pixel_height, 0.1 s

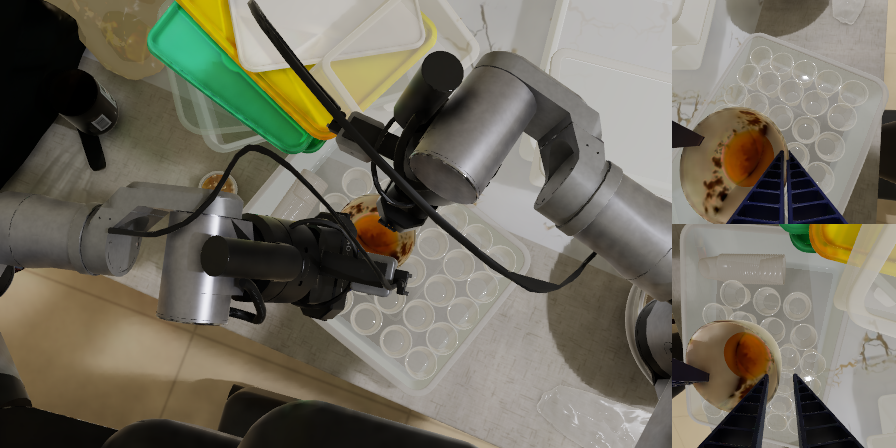R 81 815 158, -21 98 -1, 50 12 86, 26. L 41 831 68, 63 78 -1, -17 13 -98, 5. Camera 965, 0 99 15, 100 0 0

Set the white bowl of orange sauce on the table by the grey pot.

R397202138500500500496 L369272134500500500495
